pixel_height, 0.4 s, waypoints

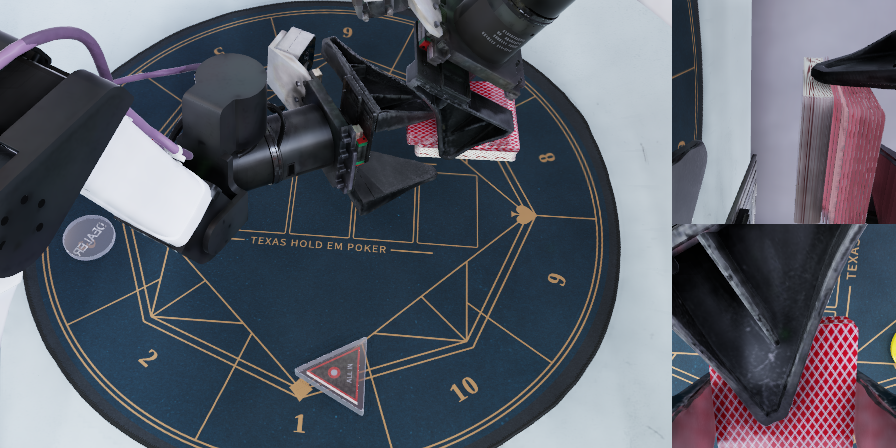R 93 589 513, -56 83 0, 2 2 100, 63. L 79 616 510, 90 11 43, 9 -99 5, 80. Camera 731, 0 83 56, 100 0 0

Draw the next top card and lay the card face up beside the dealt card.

R444114141500500500460 L433124123504498499501
